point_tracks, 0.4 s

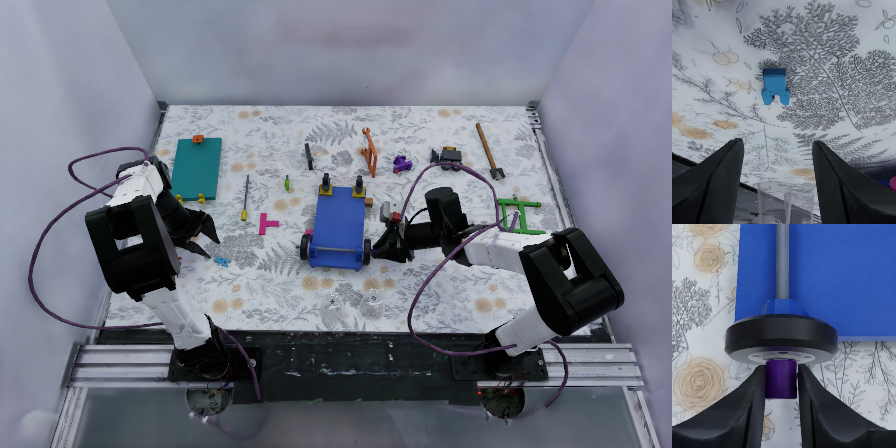R 95 61 972, -91 14 39, 9 -85 52, 17. L -303 54 988, 19 56 80, 40 -79 46, 38. Camera 937, -1 -50 -86
0: (428.0, 243.7, 0.925)
1: (376.4, 257.2, 0.962)
2: (377.0, 243.2, 0.981)
10: (183.2, 217.4, 0.892)
11: (214.5, 236.8, 1.001)
12: (201.2, 256.8, 0.975)

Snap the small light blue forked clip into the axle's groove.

0: (428.0, 243.7, 0.925)
1: (376.5, 253.9, 0.967)
2: (376.9, 246.3, 0.977)
10: (184.6, 222.1, 0.906)
11: (215.6, 240.6, 1.015)
12: (202.9, 260.6, 0.988)
